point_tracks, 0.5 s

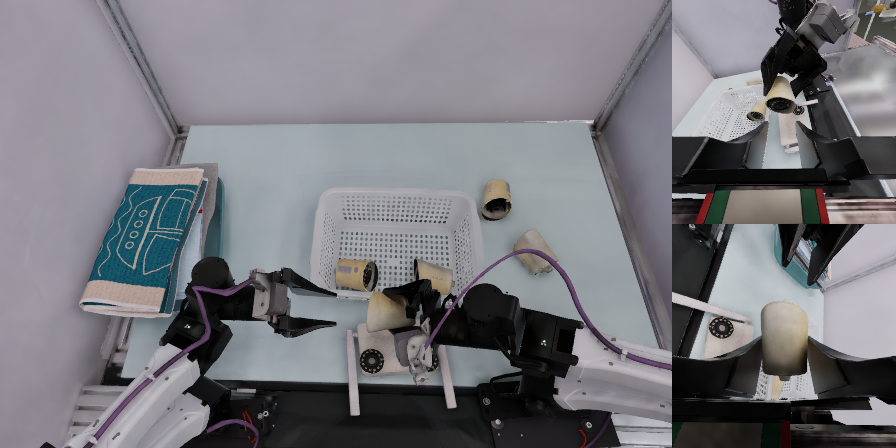R 95 152 802, -91 0 42, -13 -95 -27, 64. L -12 142 778, 100 1 -4, -3 94 -35, 45. Camera 959, -6 -53 -84
0: (461.3, 317.0, 0.752)
1: (393.0, 332.8, 0.814)
2: (388.3, 289.3, 0.791)
10: (258.0, 306.7, 0.783)
11: (328.1, 327.7, 0.767)
12: (329.4, 289.3, 0.790)

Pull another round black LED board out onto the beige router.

0: (451.2, 328.1, 0.751)
1: (378.2, 324.8, 0.792)
2: (380.0, 302.7, 0.779)
10: (263.2, 307.9, 0.786)
11: (333.4, 328.0, 0.769)
12: (334.2, 289.9, 0.795)
